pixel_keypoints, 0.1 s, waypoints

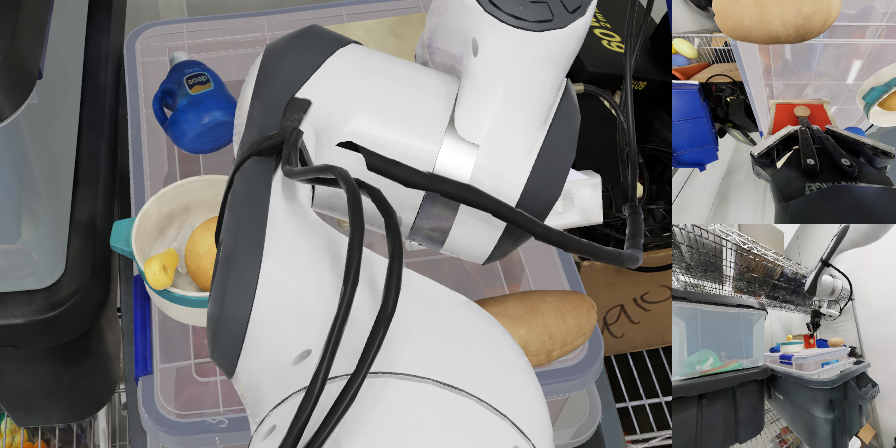R 79 -52 872, -6 21 97, -99 14 -9, 3. Camera 1006, 0 -61 -79

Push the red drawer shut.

R628404405639461420558479415
